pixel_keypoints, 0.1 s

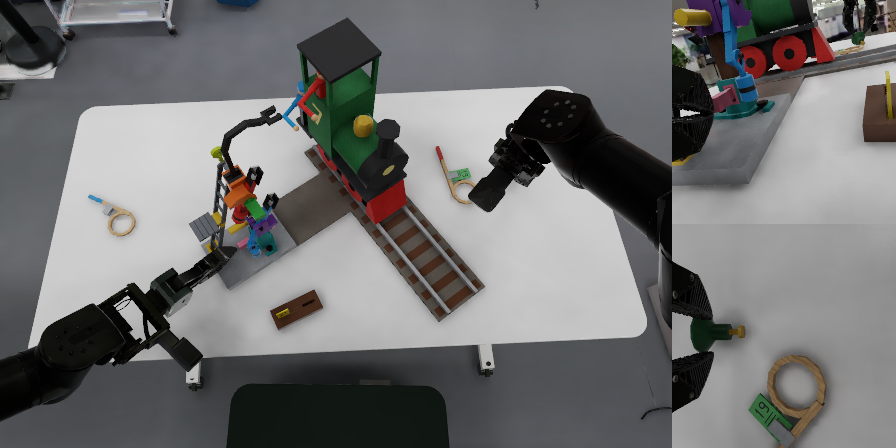R 367 -109 923, 24 11 96, -75 -61 26, 31. L -208 53 860, 61 -50 61, -40 47 79, 0. Camera 856, -1 -39 -92

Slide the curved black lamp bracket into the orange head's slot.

R680408520680438518663420517 L346593498396543497399537497
